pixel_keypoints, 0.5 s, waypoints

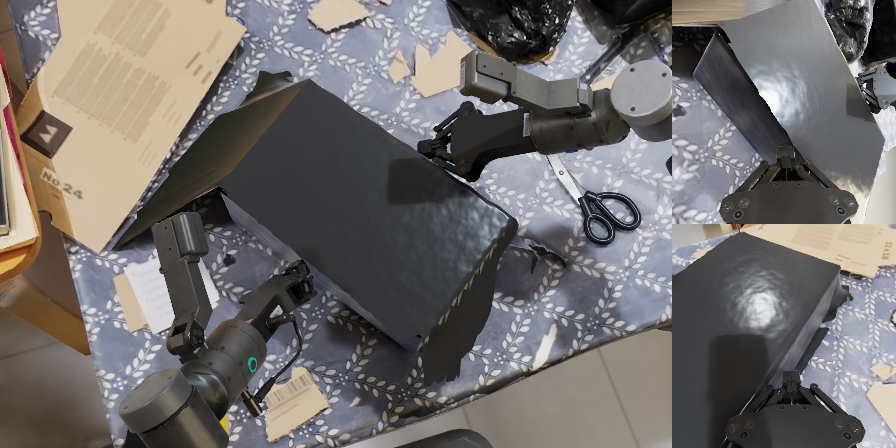R 103 -86 942, -80 11 58, 9 -94 31, 0. L -40 49 887, 37 -46 81, 79 -30 -53, 0. Camera 959, 0 -32 -95

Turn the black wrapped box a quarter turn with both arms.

R674374504577416500578392501 L422664506481569504467577504
